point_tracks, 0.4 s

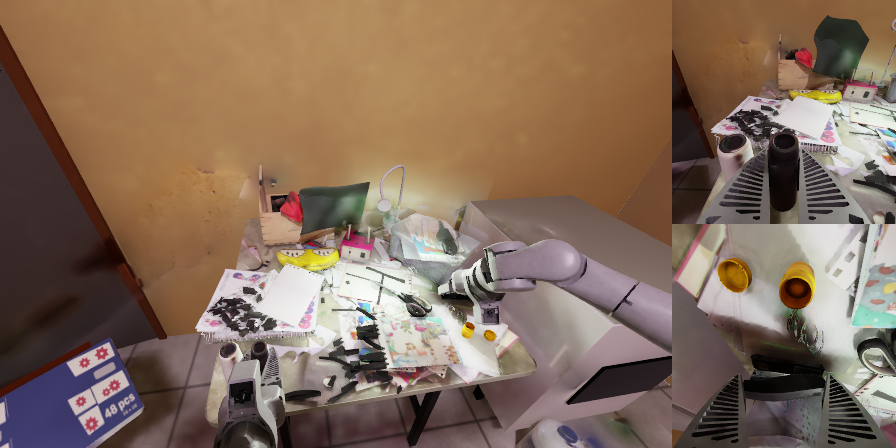R 367 196 795, 17 34 92, -99 7 16, 107. L -159 280 576, -17 -14 98, 98 -7 16, 38. Base. Camera 648, 2 -83 -55
0: (473.3, 285.3, 0.684)
1: (484.1, 290.1, 0.785)
2: (438.5, 291.3, 0.805)
10: (254.0, 399.3, 0.459)
11: (275.1, 353.7, 0.581)
12: (246.9, 357.9, 0.571)
base: (0.000, 0.000, 0.000)

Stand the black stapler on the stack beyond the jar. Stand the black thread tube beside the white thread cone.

0: (472.8, 286.0, 0.686)
1: (481.8, 290.7, 0.788)
2: (439.9, 291.8, 0.806)
10: (254.1, 401.2, 0.462)
11: (266.0, 356.8, 0.581)
12: (256.4, 358.3, 0.577)
